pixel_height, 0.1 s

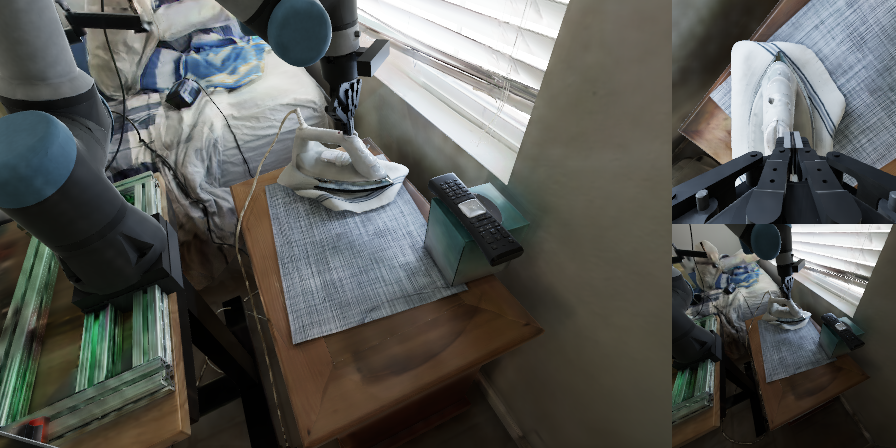R -25 383 620, 0 100 0, -43 0 -90, 1. Camera 559, -10 74 67, 99 13 0

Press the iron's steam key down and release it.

R350128173500500500499
